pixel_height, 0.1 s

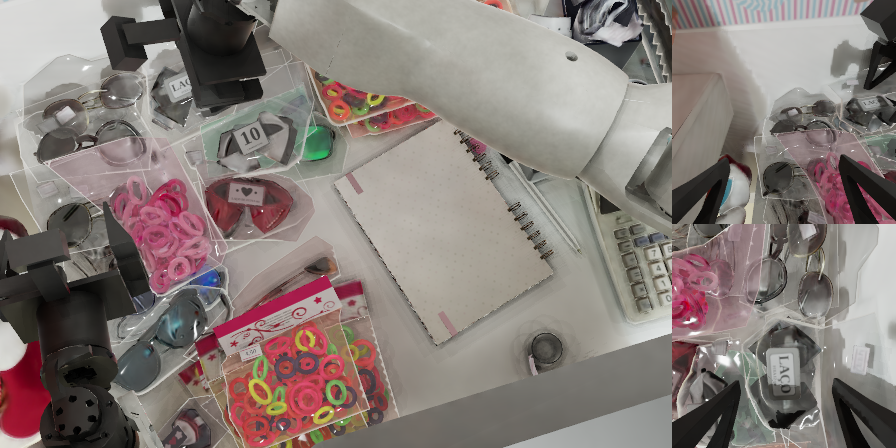R -139 882 398, -33 94 -10, -33 -2 94, 76. L -254 838 225, -28 34 90, 96 4 28, 89. Camera 982, 0 96 26, 100 0 0

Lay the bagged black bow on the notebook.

R196082095498499500501 L061227146
